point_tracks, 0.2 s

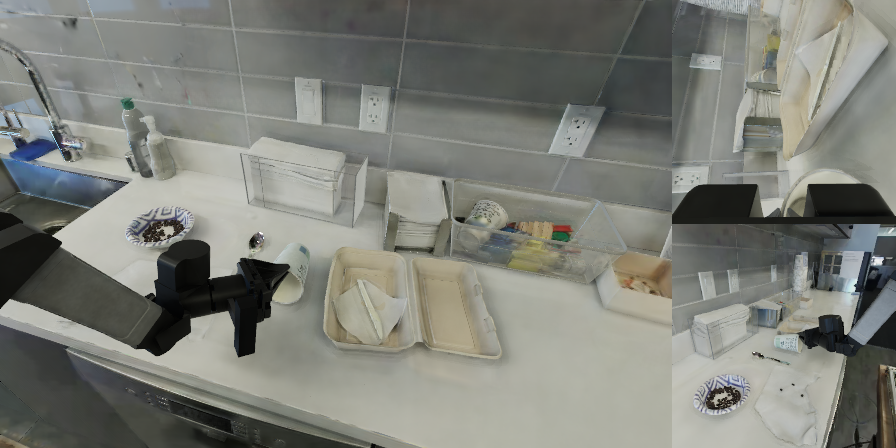R -100 85 667, 87 -9 49, -15 89 42, 5. Camera 564, 2 -79 -62
0: (218.1, 279.0, 0.608)
1: (283.8, 263.0, 0.661)
2: (282.6, 274.1, 0.672)

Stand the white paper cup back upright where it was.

0: (217.7, 278.3, 0.606)
1: (283.4, 262.5, 0.661)
2: (282.4, 272.7, 0.671)
